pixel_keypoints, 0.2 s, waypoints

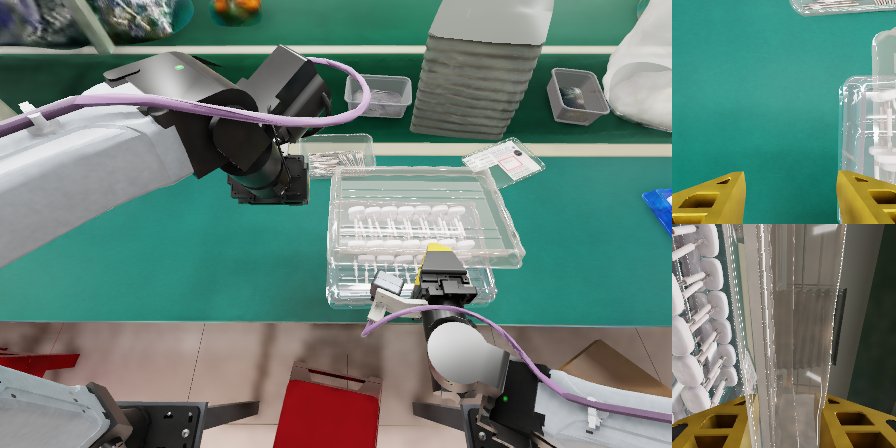R 148 48 459, 2 -80 60, -2 -60 -80, 24. L -88 -53 460, 0 10 100, 100 0 0, 42. Camera 560, 0 -49 -87

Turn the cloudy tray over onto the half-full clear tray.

R610663500593551480596541521 L430417503470450501428449503
